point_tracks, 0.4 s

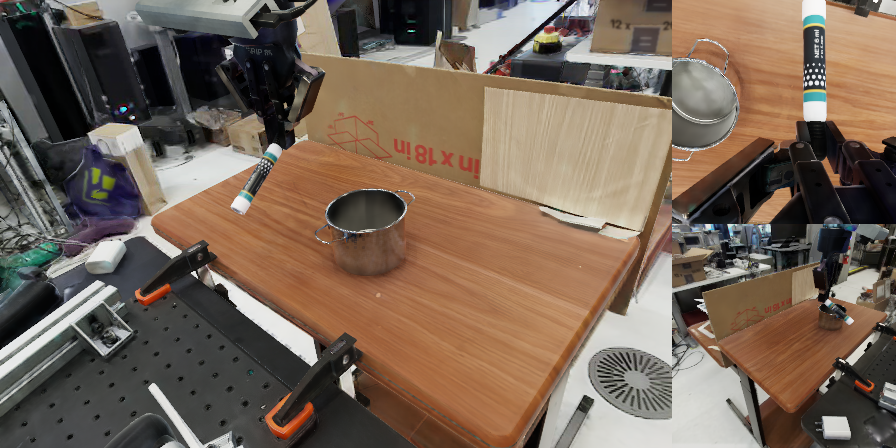R -67 -106 554, 8 79 60, -84 -27 46, 16. Camera 358, -12 -83 -55
0: (263.3, 31.2, 0.482)
1: (292.5, 138.2, 0.546)
2: (269.0, 132.8, 0.563)

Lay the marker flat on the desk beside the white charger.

0: (213.0, 54.8, 0.496)
1: (228.9, 161.9, 0.549)
2: (221.8, 156.7, 0.563)
